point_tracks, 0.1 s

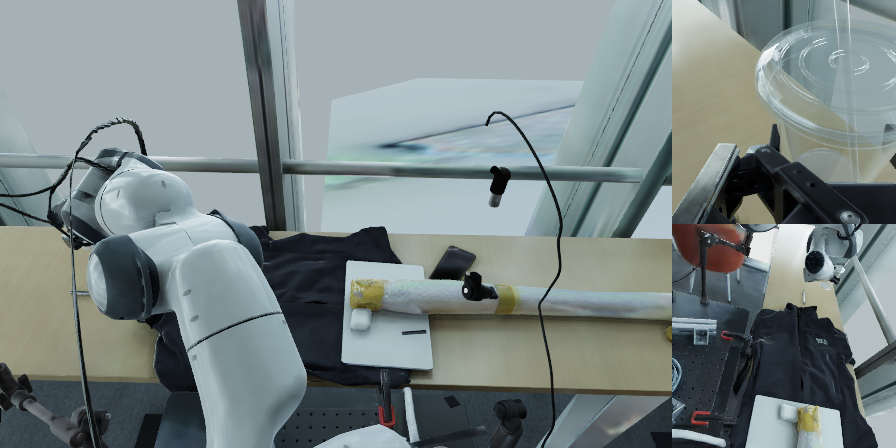R -599 0 1158, -72 -8 69, 61 -55 57, 75. Camera 978, 0 -71 -70
0: (105.0, 228.2, 1.074)
1: (67.3, 235.2, 1.131)
2: (103.2, 213.5, 1.185)

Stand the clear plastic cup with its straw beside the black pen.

0: (109.8, 238.8, 1.097)
1: (80.1, 240.5, 1.164)
2: (100.5, 227.8, 1.196)
